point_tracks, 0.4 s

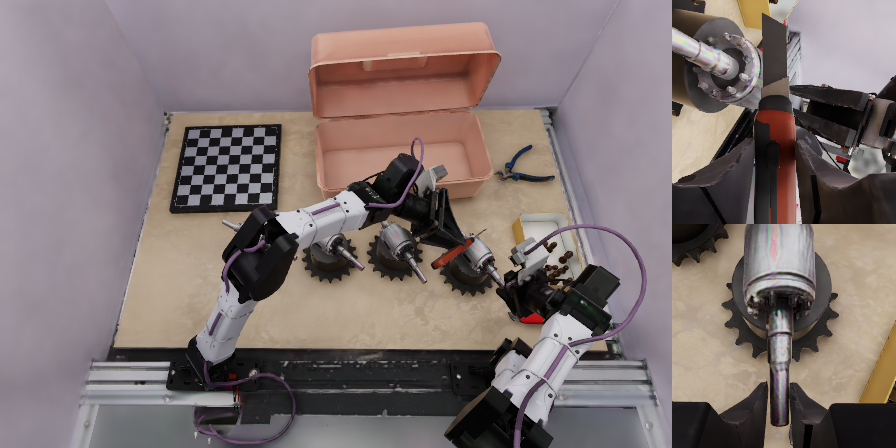R 358 135 913, -35 -31 88, 87 -46 18, 16. L 253 35 907, 90 33 28, 39 -35 -85, 31. Camera 977, -3 -47 -88
0: (548.7, 315.7, 0.807)
1: (497.5, 291.7, 0.910)
2: (510.9, 283.4, 0.916)
10: (407.1, 221.8, 0.873)
11: (463.5, 236.6, 0.885)
12: (448.3, 244.2, 0.928)

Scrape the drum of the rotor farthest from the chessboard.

0: (548.8, 315.7, 0.807)
1: (500.6, 289.8, 0.911)
2: (508.0, 285.2, 0.915)
10: (423.0, 246.3, 0.859)
11: (473.5, 269.5, 0.880)
12: (467.0, 271.5, 0.897)
